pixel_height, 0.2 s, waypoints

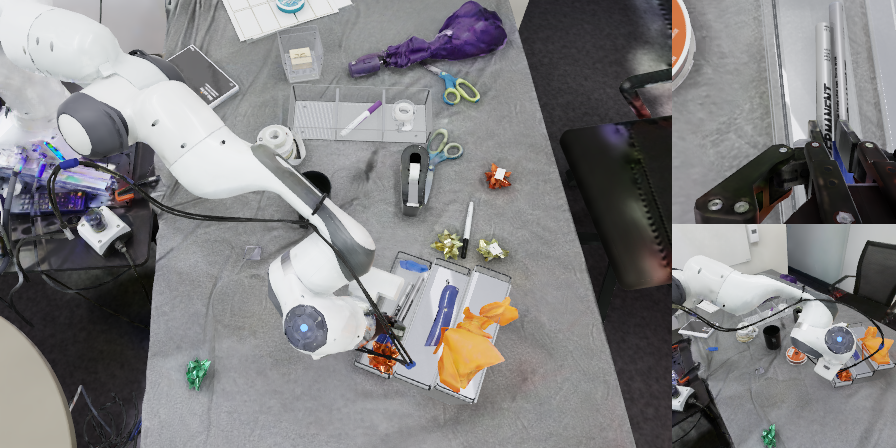R 96 1119 367, 42 85 32, 85 -24 -47, 18. Camera 1161, 0 89 46, 100 0 0

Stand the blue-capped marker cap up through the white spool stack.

R387318036500500500501
